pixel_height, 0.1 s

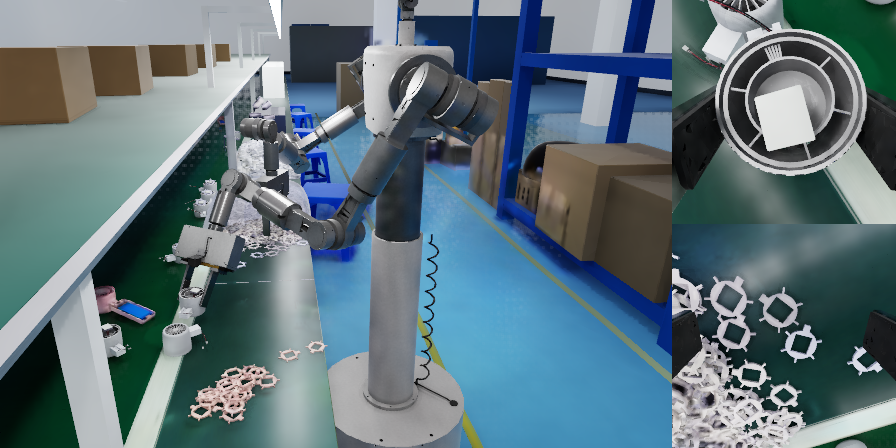R -203 562 1513, -1 100 0, -32 -1 -95, 94. L -350 589 1080, -26 82 -51, -90 0 44, 61. Base. Camera 663, 0 34 94, 100 0 0

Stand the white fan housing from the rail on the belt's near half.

R274227101500500500500 L198291095500499501485 B500500500
